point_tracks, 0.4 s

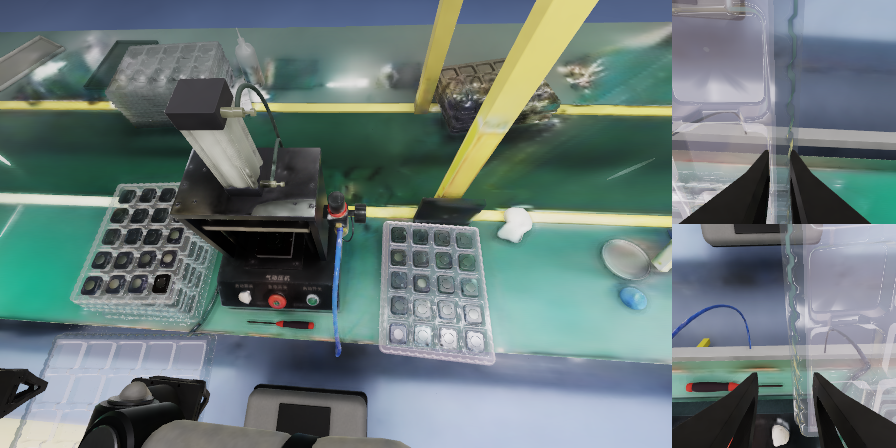R -235 287 442, 6 42 90, -99 -5 9, 35. L -555 302 494, 5 43 90, -100 2 5, 12. Camera 671, -5 -43 -90
0: (142.0, 413.7, 0.333)
1: (209.8, 399.6, 0.439)
2: (178.4, 396.1, 0.444)
10: (-52.2, 397.7, 0.386)
11: (28.0, 387.2, 0.495)
12: (44.3, 387.4, 0.493)

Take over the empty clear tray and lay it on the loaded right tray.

0: (165.0, 409.6, 0.374)
1: (221.9, 398.3, 0.480)
2: (192.4, 395.7, 0.484)
10: (-8.9, 392.3, 0.429)
11: (59.4, 384.1, 0.537)
12: (68.4, 385.0, 0.536)
